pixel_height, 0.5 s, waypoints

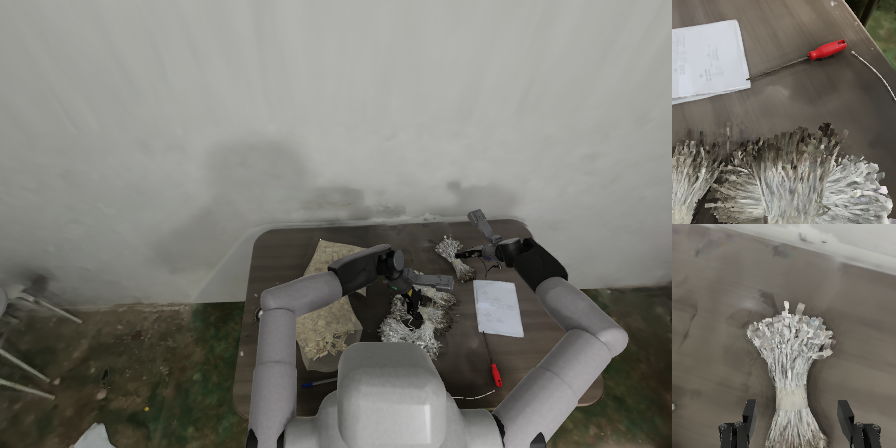R 442 1067 725, -18 82 55, 95 0 31, 66. L 243 1069 498, 47 87 -17, -34 0 -94, 34. Camera 1185, -2 78 63, 100 3 0

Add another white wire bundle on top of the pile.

R467252118500500500499 L422316089498499500466
